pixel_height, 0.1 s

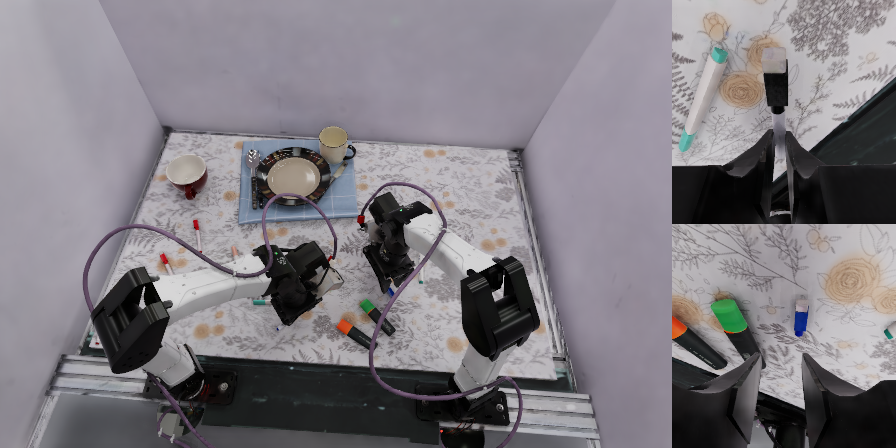R 142 878 374, -13 99 0, 88 11 47, 32. L -92 889 291, 18 98 1, 54 -9 -84, 8. Camera 943, 1 85 53, 100 -1 0

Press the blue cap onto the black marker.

R392281061498500484501 L284327028497502525492
